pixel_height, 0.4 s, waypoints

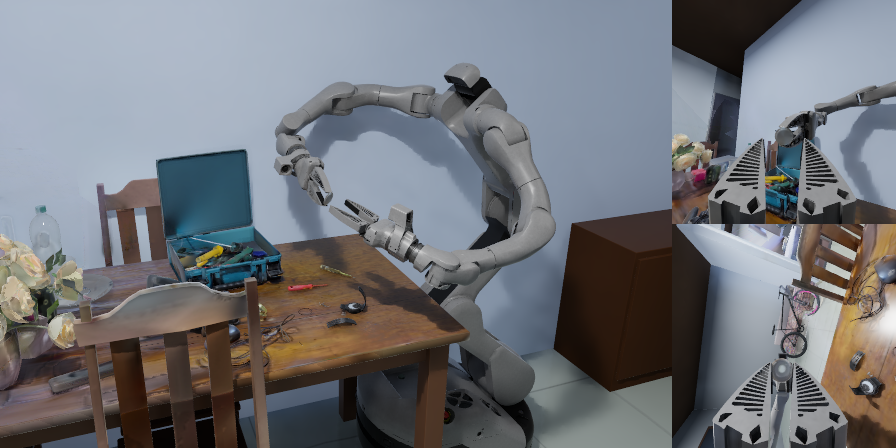R -32 505 1612, 36 25 -90, -27 95 15, 35. L 16 524 1573, -77 -31 55, 57 3 82, 67. Camera 850, 0 34 94, 100 0 0

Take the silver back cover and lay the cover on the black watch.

R325197345500500500497 L331200340499500500501
